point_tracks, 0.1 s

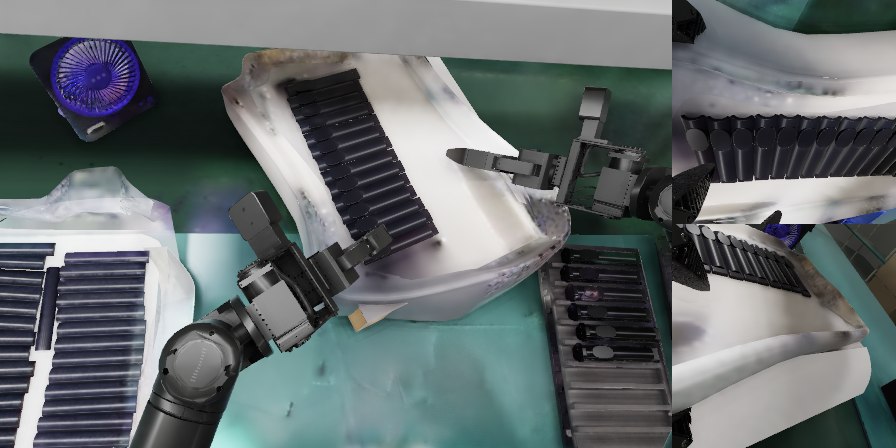R 203 -120 843, -76 -26 59, 62 -6 78, 92. L 34 37 756, 39 -22 89, 74 -50 -45, 92. Camera 822, 13 -35 -93
0: (525.6, 167.2, 0.772)
1: (440.5, 151.5, 0.799)
2: (469.4, 154.9, 0.887)
10: (326.4, 272.8, 0.649)
11: (387.7, 230.2, 0.731)
12: (331.1, 265.3, 0.781)

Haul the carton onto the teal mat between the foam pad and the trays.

0: (516.2, 171.9, 0.760)
1: (429.5, 157.8, 0.777)
2: (455.5, 159.8, 0.870)
10: (340.8, 279.4, 0.638)
11: (406.0, 236.3, 0.714)
12: (348.5, 270.7, 0.769)
